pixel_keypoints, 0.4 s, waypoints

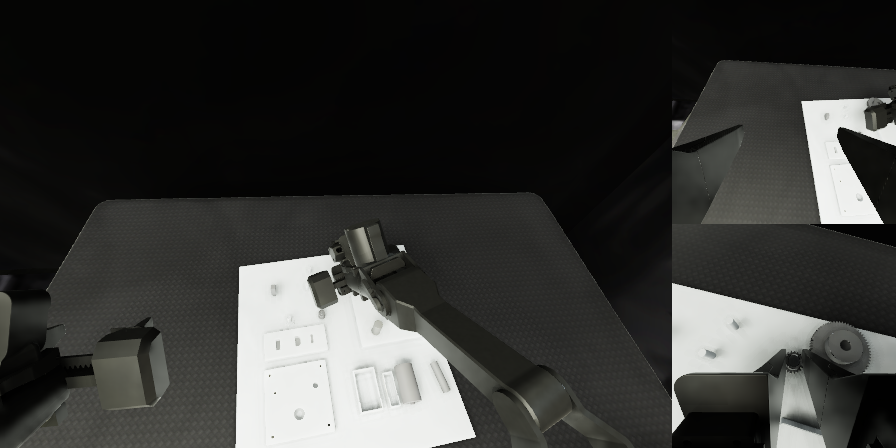R 21 99 643, -30 1 96, 90 -32 28, 13. L -247 112 316, -9 -18 98, 100 -6 8, 86. Camera 602, 3 -62 -79

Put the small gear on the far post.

R532580491504571494515564491 L146804498321653499210666498
